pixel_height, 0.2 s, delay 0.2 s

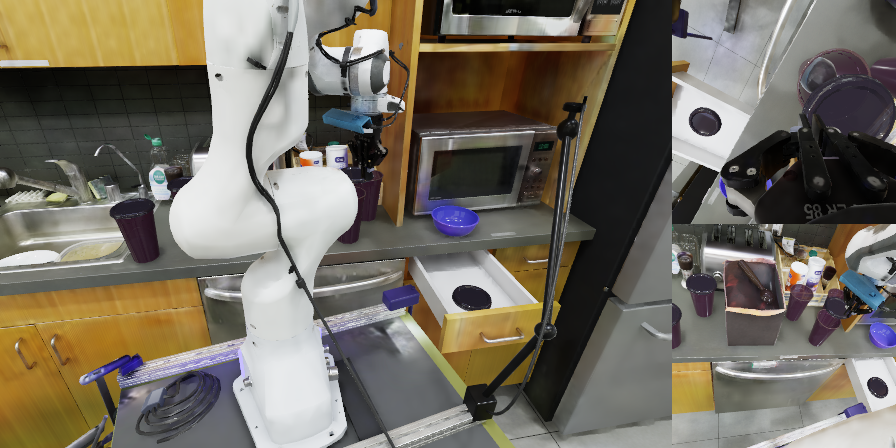R 81 351 929, 1 100 1, -64 0 77, 10. Camera 710, 0 48 88, 100 0 0

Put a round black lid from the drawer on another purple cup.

R365176358499501500491
